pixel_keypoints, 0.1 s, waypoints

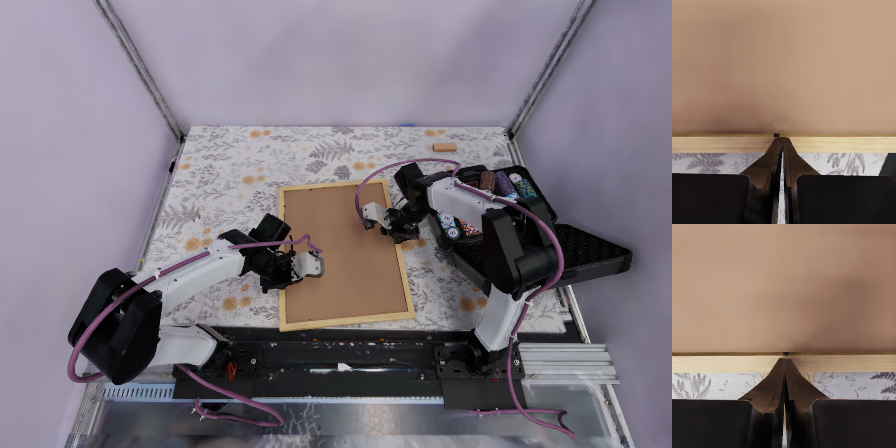R 166 45 924, -39 50 77, -8 -85 52, 1. L -134 158 864, 40 44 80, 10 85 -52, 1. Camera 854, -2 -51 -86

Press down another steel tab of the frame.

R576503525552546513551531519 L428571513456601505456590506
